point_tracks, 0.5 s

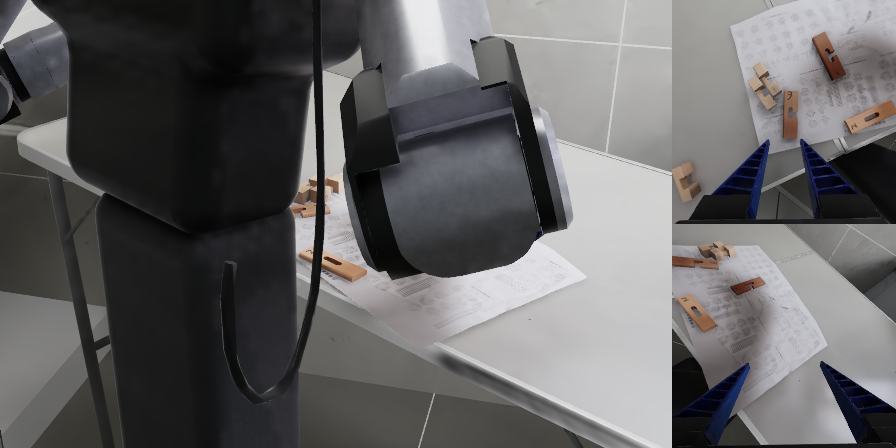R 166 30 1157, 15 26 96, 95 -29 -7, 103. L -96 -63 1375, 38 73 57, 39 44 -81, 46. Camera 643, 0 -89 -46
0: (481.5, 223.6, 1.042)
1: (430.5, 266.4, 1.161)
2: (535.7, 235.1, 1.152)
10: (225.2, 106.7, 1.306)
11: (272.9, 187.3, 1.348)
12: (256.5, 167.5, 1.402)

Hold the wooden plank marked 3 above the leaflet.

0: (479.4, 219.0, 1.046)
1: (425.0, 269.6, 1.160)
2: (525.1, 228.4, 1.162)
10: (234.2, 106.8, 1.305)
11: (275.2, 192.0, 1.342)
12: (260.8, 172.4, 1.397)
